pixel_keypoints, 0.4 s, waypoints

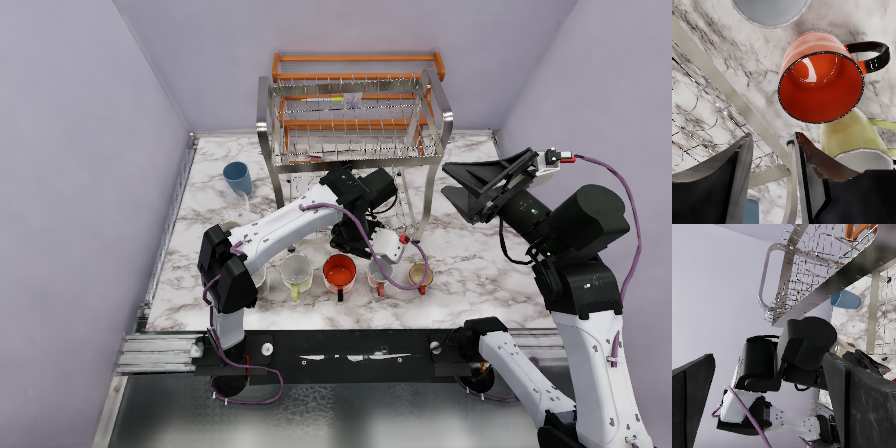R 205 -78 535, -58 -71 40, 28 30 91, 87. L 31 52 767, 20 53 83, -43 80 -41, 36. Camera 855, 0 -49 -87

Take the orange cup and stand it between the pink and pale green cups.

done
